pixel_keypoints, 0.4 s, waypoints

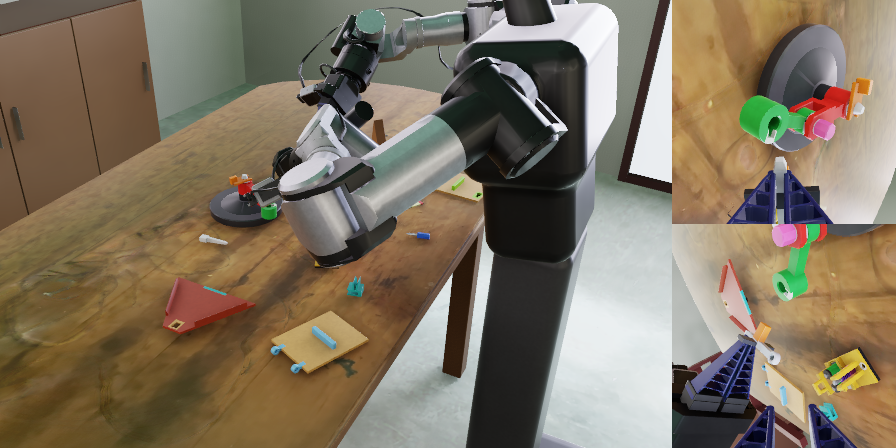R -37 -174 1485, -46 84 -29, 49 51 70, 20. L -110 -61 1389, -46 29 84, -48 -87 4, 7. Camera 788, 0 -86 -51

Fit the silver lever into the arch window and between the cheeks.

R501310508471366509483383502 L478412526449431525455441528
